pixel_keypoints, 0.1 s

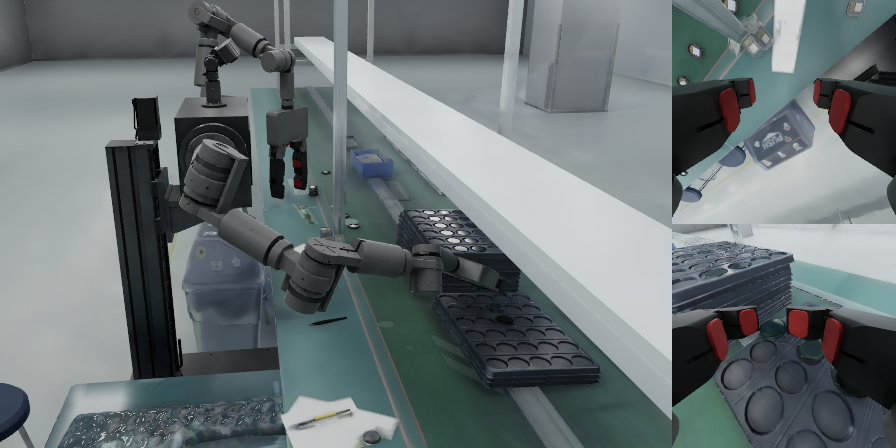R 425 165 1810, 50 24 83, 79 28 -55, 11. L -165 -121 2263, -1 94 34, -60 27 -76, 106. Camera 879, 0 -94 -34

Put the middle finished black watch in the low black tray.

R636577502646586501653590503 L453400500443454502464443498
